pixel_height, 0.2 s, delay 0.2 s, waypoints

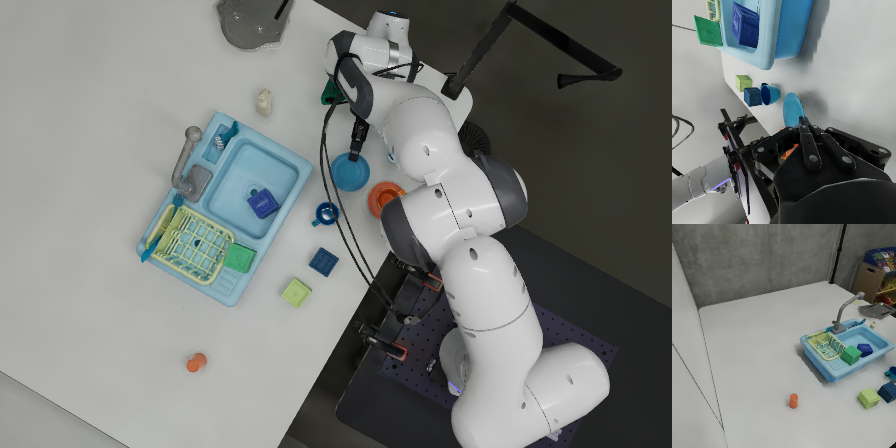R 52 1262 217, -21 65 -74, 17 76 62, 3. Camera 1319, 1 100 4, 100 -1 0

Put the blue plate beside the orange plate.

R353155040500499500497
